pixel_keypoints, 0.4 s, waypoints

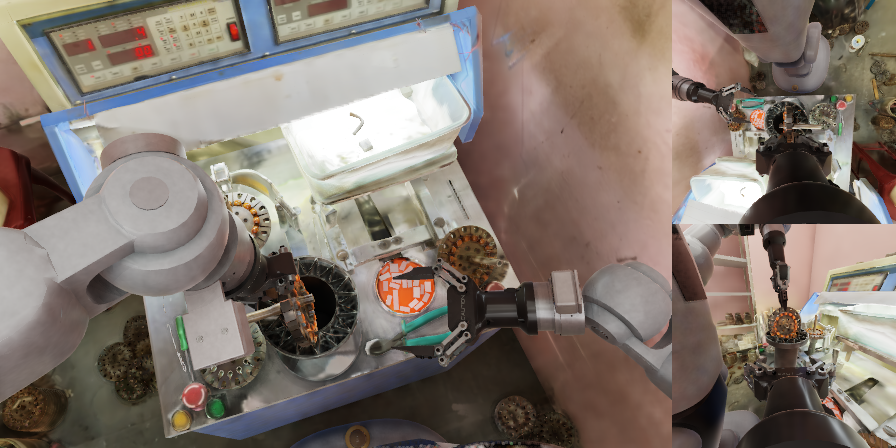R 81 126 685, -94 9 34, 7 -90 42, 100. L -68 85 601, 18 29 94, -94 33 8, 13. Camera 832, 0 -43 -90

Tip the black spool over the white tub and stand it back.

R643627500555697499557570502 L414578518440608513454601515
